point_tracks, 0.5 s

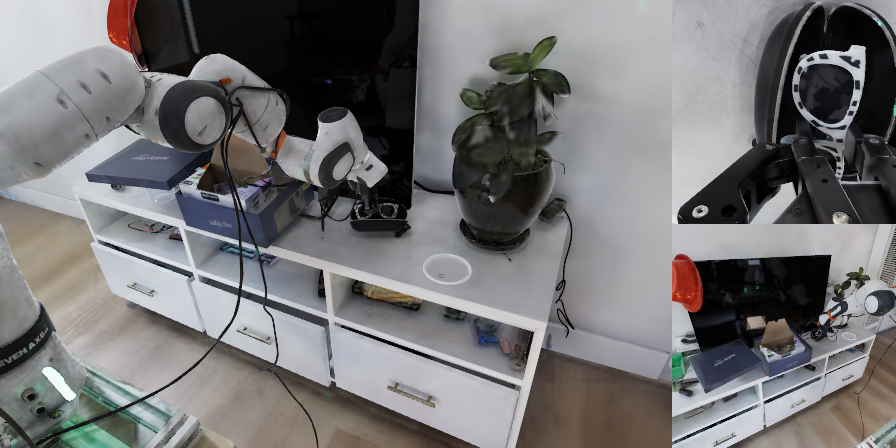R 111 -42 1246, 34 59 74, 5 -79 61, 27. Camera 722, -7 -84 -54
0: (363.2, 180.7, 1.157)
1: (375.9, 215.6, 1.232)
2: (375.8, 202.7, 1.260)

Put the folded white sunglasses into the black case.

0: (365.7, 186.2, 1.179)
1: (378.3, 216.2, 1.262)
2: (378.3, 210.6, 1.274)
